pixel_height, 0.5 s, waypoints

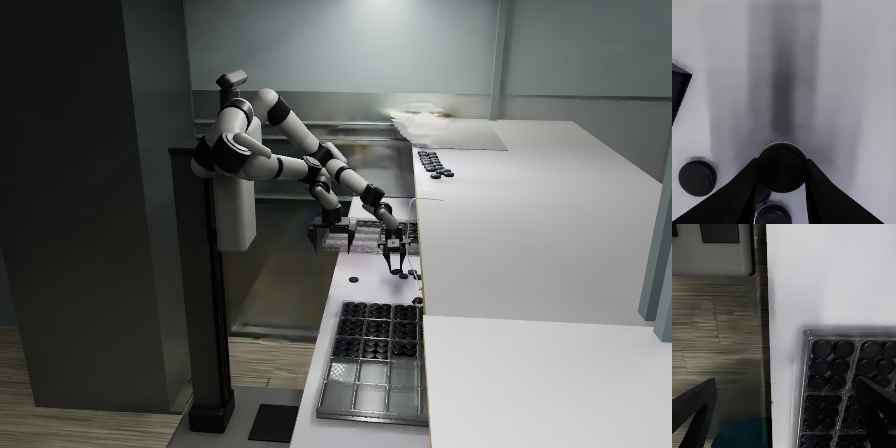R -10 658 1584, 3 100 -1, 100 -3 -9, 89. L 190 783 1723, 7 97 -23, -99 9 9, 28. Camera 826, 0 34 94, 100 0 0

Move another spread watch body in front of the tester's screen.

L416262031501497491482
